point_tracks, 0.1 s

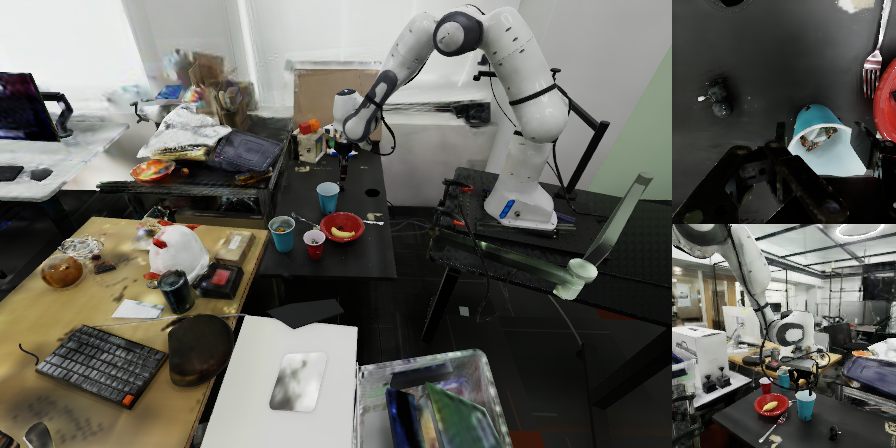R 27 -205 1412, -2 75 67, 3 67 -75, 54. Camera 926, 0 -76 -64
0: (343.5, 149.1, 1.332)
1: (342.2, 170.0, 1.439)
2: (343.0, 179.9, 1.384)

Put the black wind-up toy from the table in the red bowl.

0: (339.7, 145.8, 1.369)
1: (338.7, 166.9, 1.474)
2: (339.8, 176.1, 1.418)
